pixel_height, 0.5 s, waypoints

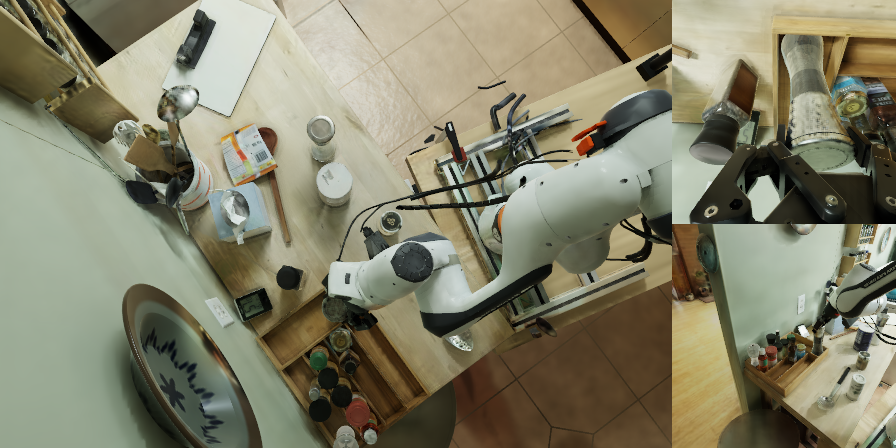R 3 1166 -69, -36 90 -25, 59 1 -81, 64. Camera 1343, 0 100 10, 100 0 0

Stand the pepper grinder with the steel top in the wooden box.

R318321197500500499460
